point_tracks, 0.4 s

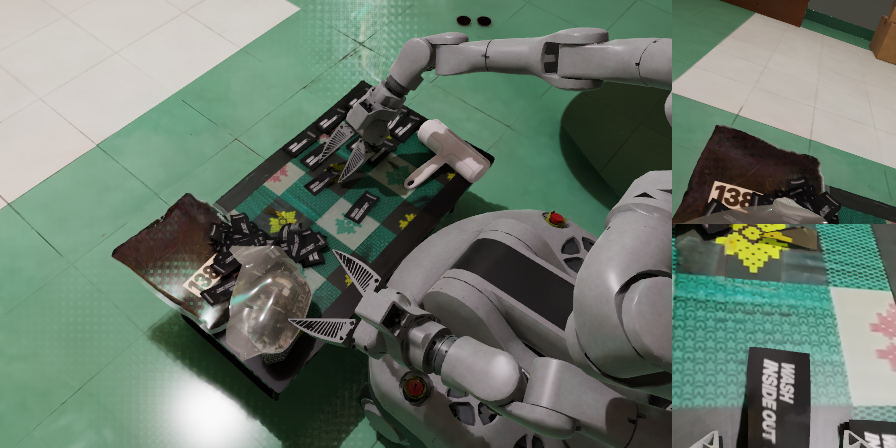R -5 -135 1464, -55 66 50, -68 -71 19, 56. L -30 105 996, -71 -29 64, 53 -82 22, 119. Camera 1163, 2 -57 -82
0: (362.7, 130.3, 1.403)
1: (344.5, 178.6, 1.456)
2: (323.0, 156.6, 1.471)
10: (373.3, 317.4, 0.919)
11: (340.2, 253.1, 1.011)
12: (294.4, 325.2, 0.981)

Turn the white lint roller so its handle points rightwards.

0: (374.7, 122.4, 1.399)
1: (356.2, 171.3, 1.452)
2: (334.2, 148.9, 1.467)
10: (373.3, 317.4, 0.919)
11: (340.1, 253.3, 1.010)
12: (294.5, 325.0, 0.981)
